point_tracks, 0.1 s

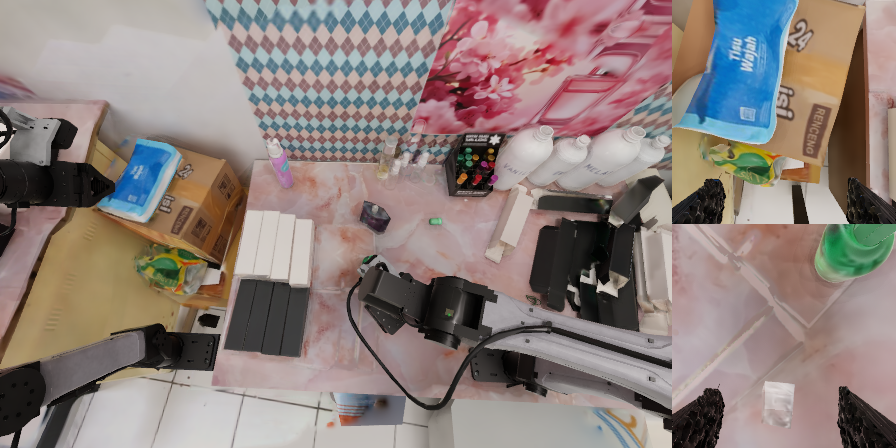R 103 163 591, -19 18 97, 76 -60 26, 59. L -427 -66 479, 4 -9 100, 100 4 -3, 59. Camera 712, -2 -37 -93
0: (408.2, 305.1, 0.475)
1: (370.4, 311.7, 0.581)
2: (396.4, 287.4, 0.601)
10: (7.5, 182.0, 0.359)
11: (114.0, 187.1, 0.477)
12: (70.2, 185.4, 0.480)

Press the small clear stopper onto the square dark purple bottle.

0: (417.8, 318.0, 0.472)
1: (380.4, 323.5, 0.579)
2: (407.9, 299.4, 0.597)
10: (7.3, 182.0, 0.359)
11: (114.4, 187.2, 0.477)
12: (69.8, 185.5, 0.480)
